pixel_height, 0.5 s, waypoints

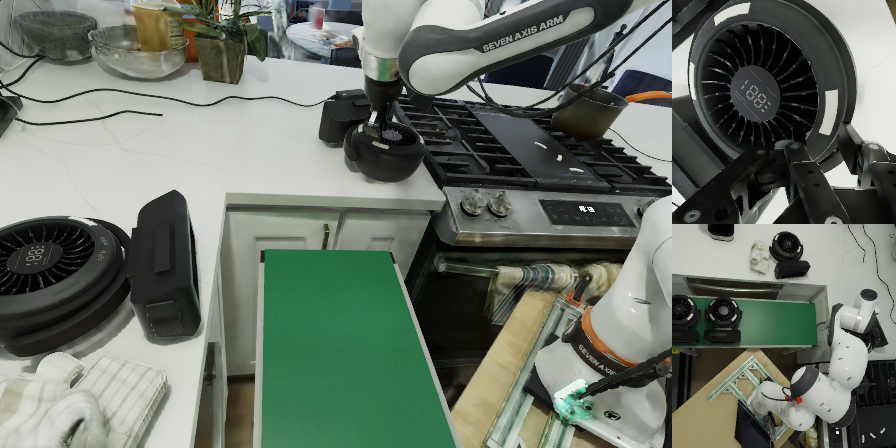R 147 337 743, 18 91 38, -33 42 -84, 31. Camera 486, 10 63 77, 99 -15 0

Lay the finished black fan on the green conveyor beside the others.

R374107168472456496558
